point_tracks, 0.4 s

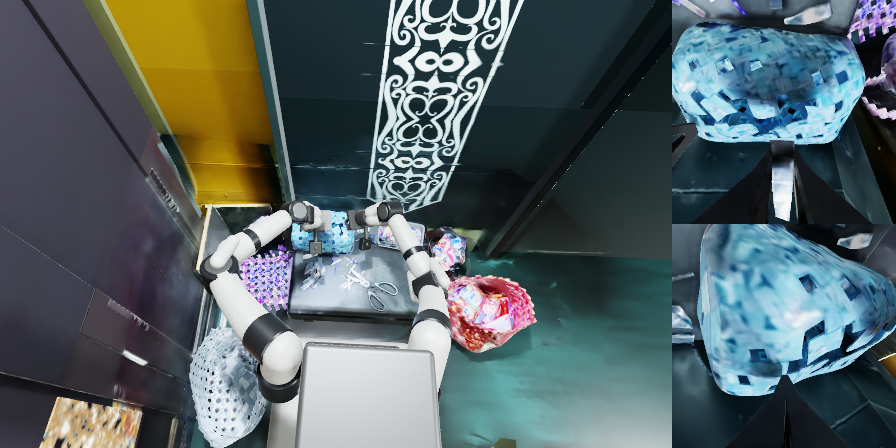R 39 -5 1412, -54 15 83, -83 8 -56, 0. L -67 2 1343, -1 15 99, -100 1 -2, 15. Camera 1340, 0 -51 -86
0: (366.7, 217.4, 1.313)
1: (348.8, 222.5, 1.417)
2: (344.4, 222.9, 1.406)
10: (315.4, 218.9, 1.224)
11: (311.6, 224.5, 1.342)
12: (321.8, 224.4, 1.343)

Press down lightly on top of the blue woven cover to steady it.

0: (366.3, 217.6, 1.315)
1: (348.0, 222.6, 1.419)
2: (343.6, 223.0, 1.407)
10: (315.5, 218.9, 1.224)
11: (312.3, 224.5, 1.342)
12: (321.3, 224.4, 1.343)
